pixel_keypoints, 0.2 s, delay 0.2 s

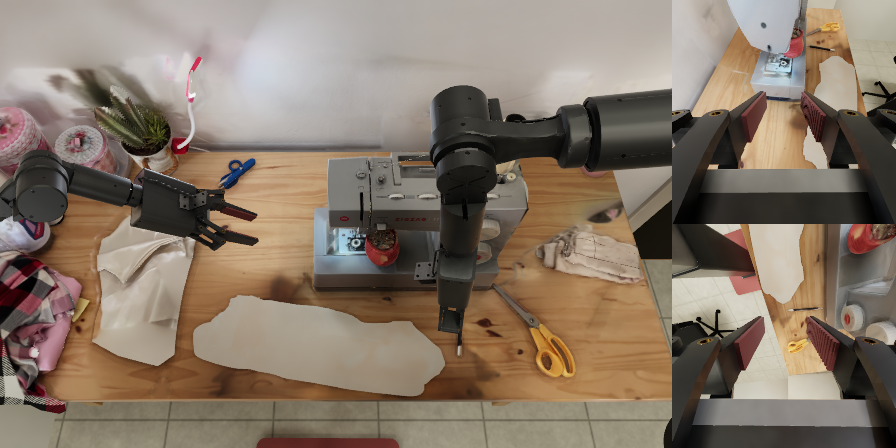R 184 135 785, 16 51 85, 22 -86 47, 54. L -166 8 951, 73 24 64, 12 88 -47, 45. Camera 1050, 0 -47 -88

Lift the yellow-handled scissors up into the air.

R648575642629653619648602616 L357482500414529500413484500
